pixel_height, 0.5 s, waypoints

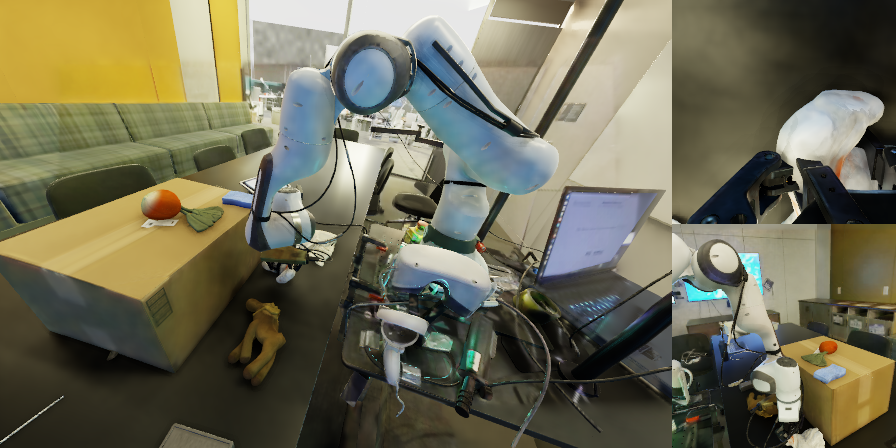R -103 609 588, 0 100 -1, -100 0 -4, 34. Camera 625, 8 52 85, 99 -15 0

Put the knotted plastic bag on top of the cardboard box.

R285274017501498501466
